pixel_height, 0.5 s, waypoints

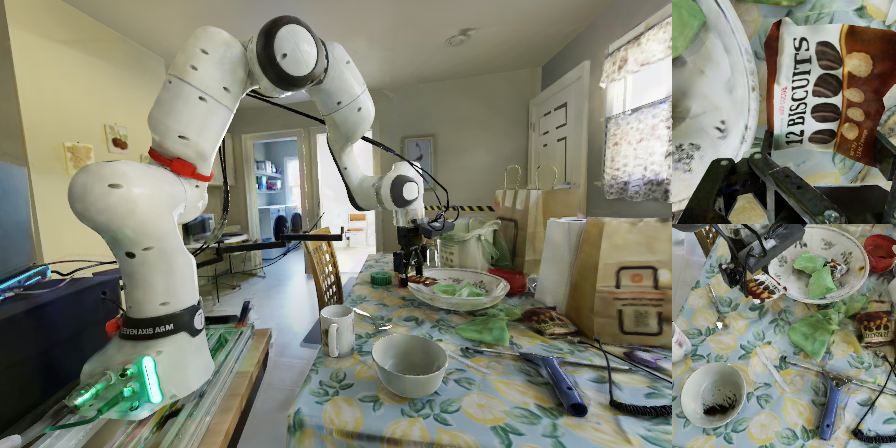R 215 255 782, 3 100 2, -73 4 -69, 79. Camera 377, 0 9 100, 100 5 0

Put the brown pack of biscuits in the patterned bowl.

R433274109504549497490
